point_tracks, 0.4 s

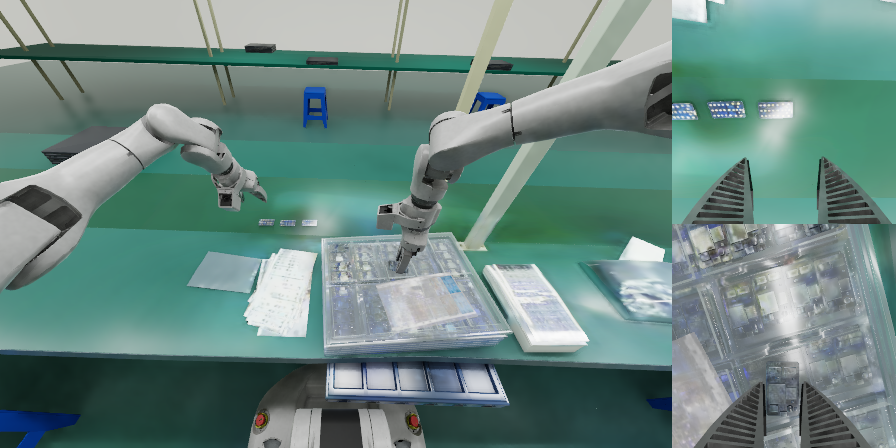R 192 120 696, -2 72 70, 21 -68 71, 37. L -290 -88 818, -1 24 97, -100 -2 -1, 71. Base. Camera 651, 2 -72 -69
0: (409.6, 236.8, 0.613)
1: (399.8, 271.8, 0.676)
2: (400.1, 256.6, 0.716)
10: (240.7, 185.4, 0.702)
11: (240.9, 198.8, 0.818)
12: (266.7, 199.3, 0.819)
base: (0.000, 0.000, 0.000)

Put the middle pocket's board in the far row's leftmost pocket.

0: (409.7, 235.9, 0.609)
1: (399.8, 269.5, 0.676)
2: (399.9, 257.5, 0.708)
10: (240.8, 185.5, 0.702)
11: (240.9, 198.9, 0.818)
12: (266.8, 199.4, 0.819)
base: (0.000, 0.000, -0.001)
